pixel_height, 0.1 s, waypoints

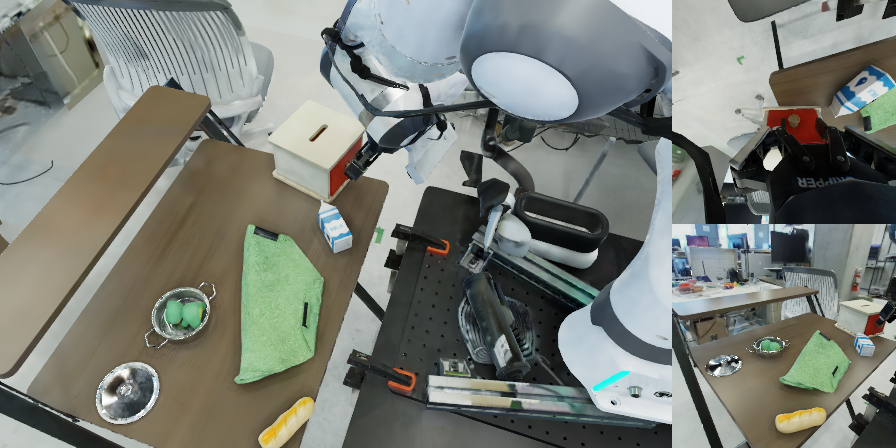R 44 714 676, -36 90 23, -55 0 -83, 56. Camera 794, 0 80 60, 100 0 0

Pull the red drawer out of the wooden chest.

R354170055500500499501
